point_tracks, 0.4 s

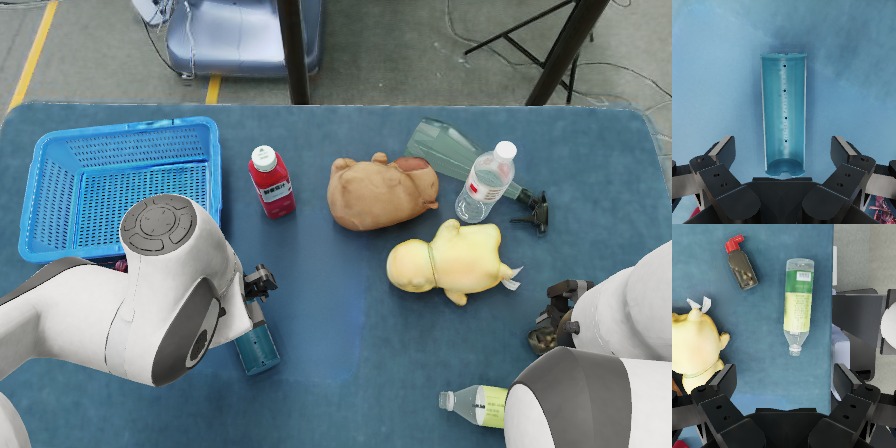R 244 158 542, 1 41 91, -8 91 -41, 85. L -158 129 740, 2 40 92, -91 38 -15, 85. Camera 860, -2 -39 -92
0: (602.6, 342.8, 0.433)
1: (545.6, 317.0, 0.564)
2: (555.5, 411.8, 0.521)
10: (215.3, 285.7, 0.630)
11: (202.4, 321.0, 0.733)
12: (266.0, 293.7, 0.748)

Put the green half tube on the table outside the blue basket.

10: (217.0, 284.6, 0.633)
11: (204.1, 320.2, 0.735)
12: (267.4, 293.0, 0.750)
